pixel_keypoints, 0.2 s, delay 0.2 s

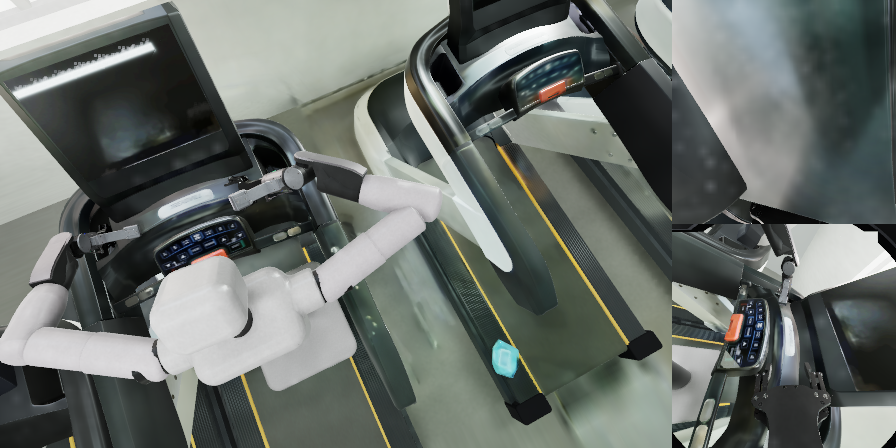R -309 -88 1025, -83 16 53, -33 -91 -25, 62. L -830 37 1269, -16 -13 98, 21 96 16, 15. Camera 2041, 0 -26 -97

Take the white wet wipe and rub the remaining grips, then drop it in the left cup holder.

R427444500405477501392436499 L264523500283526501278502498
